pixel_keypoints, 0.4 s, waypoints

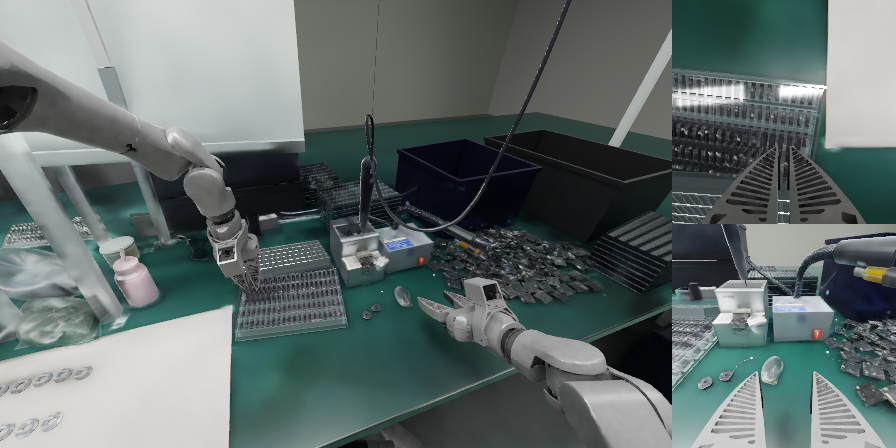R 256 195 703, -22 -4 97, 97 -15 21, 66. L -229 169 739, 7 77 64, -96 22 -15, 11. Base. Camera 640, 0 -84 -55

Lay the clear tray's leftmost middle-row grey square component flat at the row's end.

R629637500582617499613606501 L402552525403600516417597516 B500500500
